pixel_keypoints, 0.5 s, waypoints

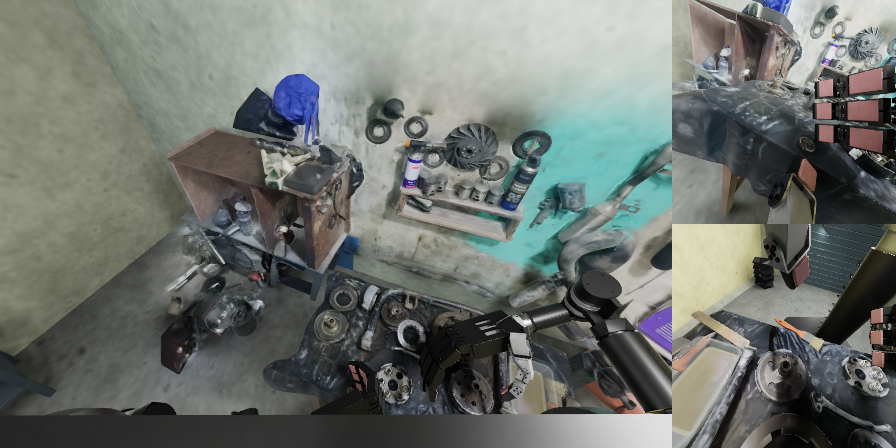R 364 401 656, -43 60 -67, -54 43 73, 114, tips -36 85 167, 55 207 224, 54 235 200, 52 252 167. L 49 496 796, 58 51 64, -39 86 -33, 49, tips -23 -98 157, -27 -147 161, -34 -169 139, -33 -186 110. Base. Camera 927, 0 -71 -71

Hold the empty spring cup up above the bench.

R653682500676749504627748496t500500500i500500500m500500500r500500500 L492743506513769503521736501t499500500i500500500m500500500r500499500
